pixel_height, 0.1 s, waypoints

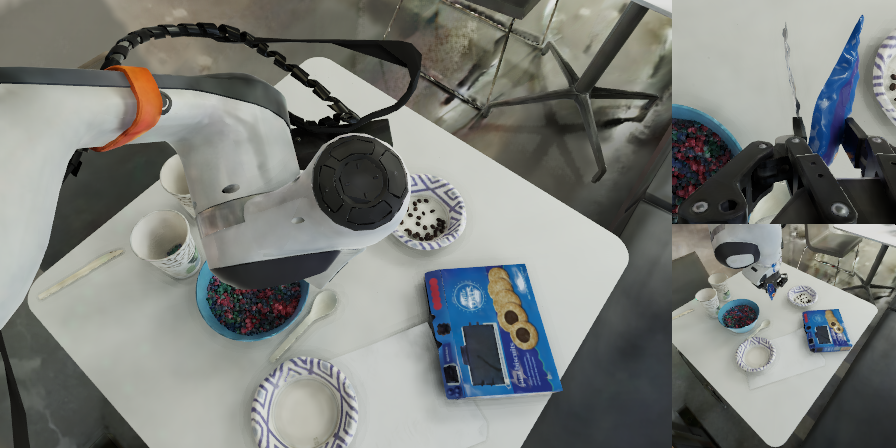R 8 573 295, -3 92 39, 100 -1 9, 34. Camera 702, 0 89 46, 100 0 0

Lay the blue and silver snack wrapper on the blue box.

R371238128501502501466
